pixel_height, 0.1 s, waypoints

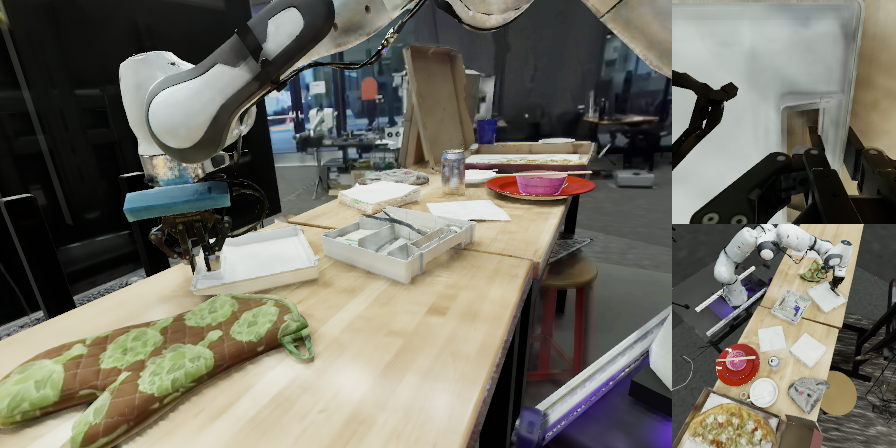R -263 253 577, -2 99 11, -97 1 -25, 20. Camera 276, -3 32 95, 100 9 0

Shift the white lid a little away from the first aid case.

R198260036502500502480
